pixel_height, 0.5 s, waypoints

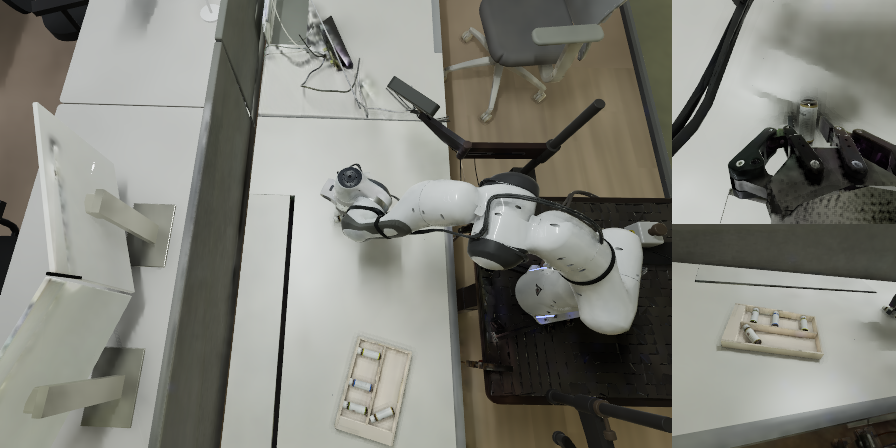R 36 1308 447, 0 100 1, 31 1 -95, 44. Camera 1325, 0 95 30, 100 0 0

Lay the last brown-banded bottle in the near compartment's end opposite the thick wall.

R346216019500500500496
